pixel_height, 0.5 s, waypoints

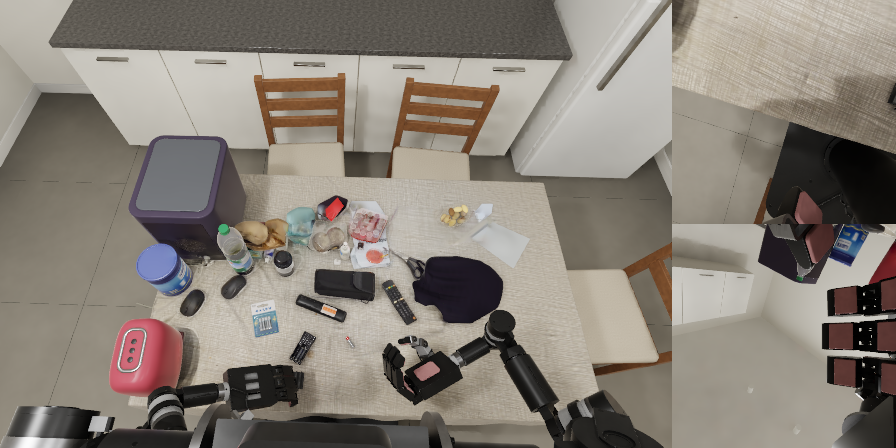R 182 1165 215, -81 41 42, -57 -68 -45, 44, tips -25 92 159, -30 137 164, -37 157 139, -34 178 114. L -234 1259 40, 42 53 -74, -26 -71 -65, 111, tips -31 -93 163, 37 -210 207, 36 -234 180, 34 -253 149. Camera 1371, 0 88 47, 100 0 0

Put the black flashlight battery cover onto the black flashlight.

R397346206500500500499i500500500m500500500 L259385109506556501499t500500500i500500500m500500500r500500500
